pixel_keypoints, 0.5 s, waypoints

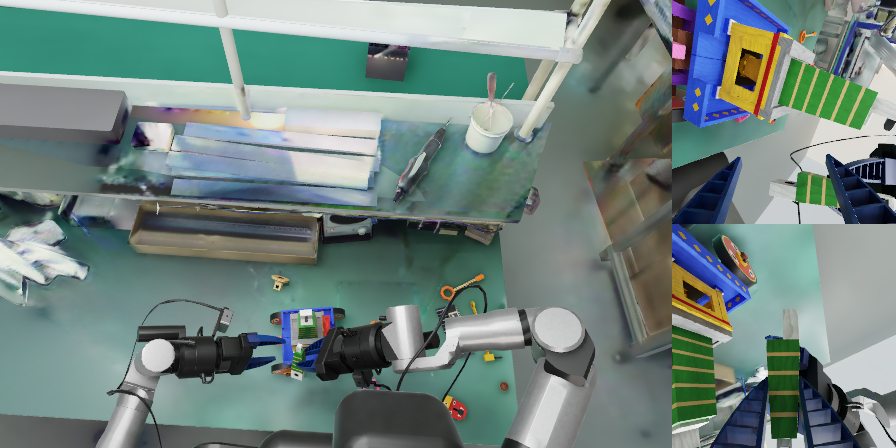R -78 303 1053, -72 31 62, -33 64 -70, 23. L -144 304 1108, 87 7 49, 39 -70 -59, 71. Camera 1356, 2 -45 -89

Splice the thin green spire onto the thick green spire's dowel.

R510646471470654465470674479 L396675511449650516442699489
